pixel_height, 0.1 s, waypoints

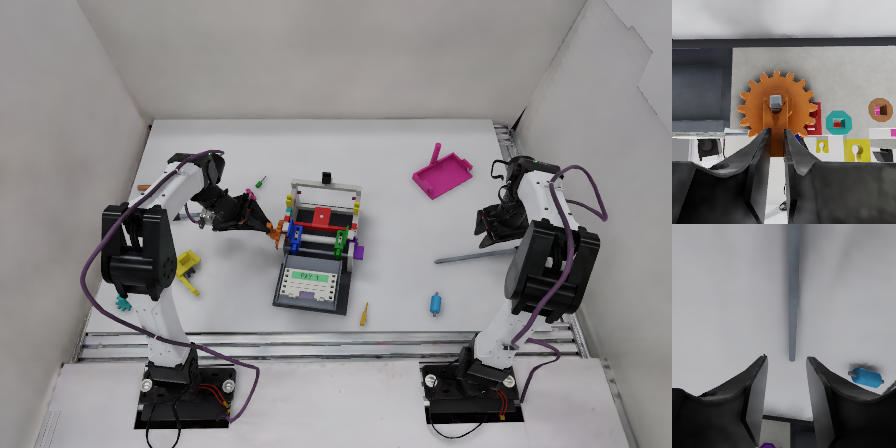R 356 853 487, 8 100 4, 15 3 -99, 30. L -174 840 511, 51 86 -7, 14 -1 99, 12. Camera 946, 0 85 53, 100 0 0

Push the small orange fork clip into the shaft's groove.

R484238094500500499500 L264229097499500503488
